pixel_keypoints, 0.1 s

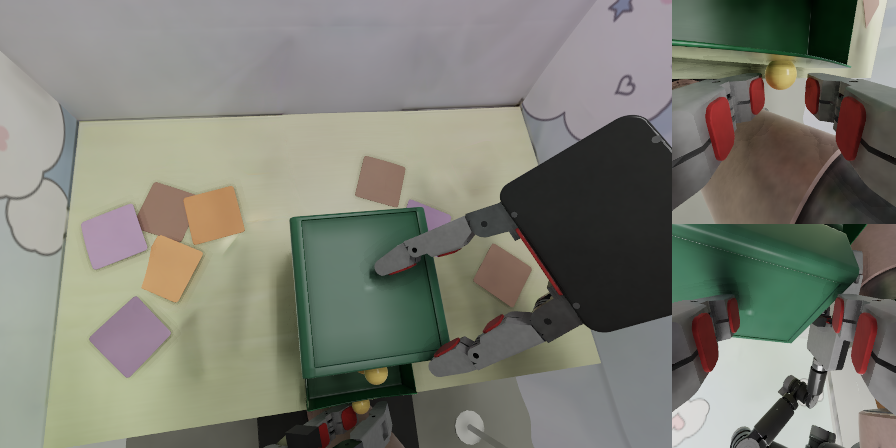R 93 104 382, -66 50 56, 44 86 -25, 106. L 53 315 535, 59 3 81, 79 -25 -56, 48. Camera 629, 12 -27 -95

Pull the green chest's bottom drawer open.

R674567500553562498604704502 L488835504548780507516776501
